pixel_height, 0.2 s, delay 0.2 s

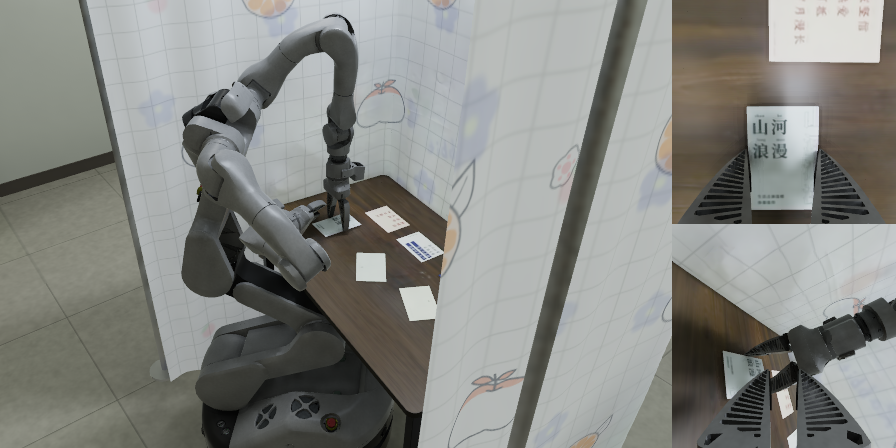R -55 1092 1684, 46 24 85, 49 -87 -2, 35. L 7 1205 1783, -1 100 -1, 52 -1 -85, 86. Camera 1227, 0 56 83, 100 0 0

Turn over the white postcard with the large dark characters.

R319209135500500500499 L338215046501500500497
